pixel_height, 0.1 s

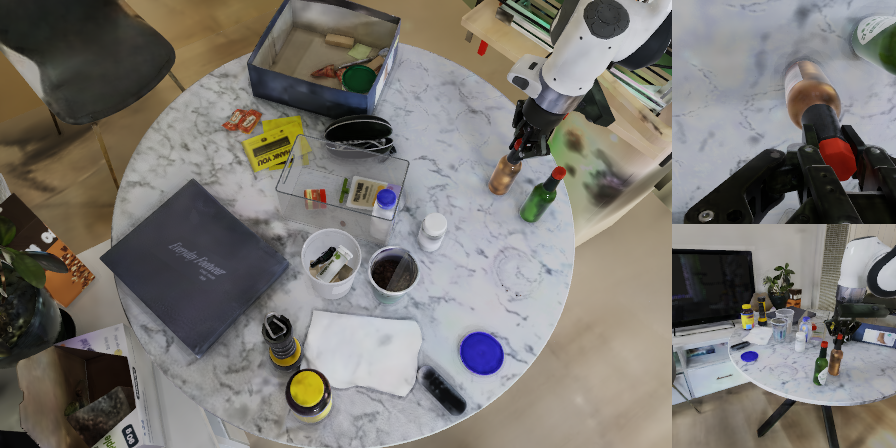R 374 894 619, -8 100 -1, 11 0 -99, 24. Camera 1049, 0 89 45, 100 0 0

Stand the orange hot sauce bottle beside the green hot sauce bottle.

R519149157501500500476
